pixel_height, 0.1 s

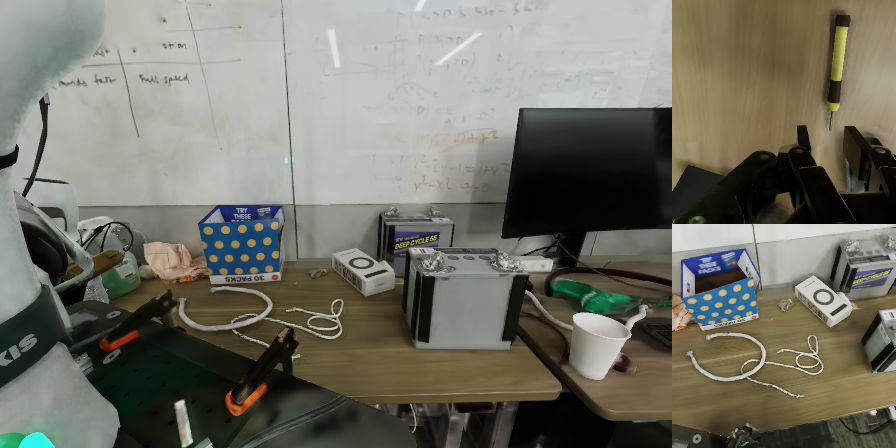R -651 422 536, -17 98 -7, 7 -6 -100, 32. Camera 492, 0 31 95, 100 1 0

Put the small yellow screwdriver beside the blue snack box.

R060333064499498502501
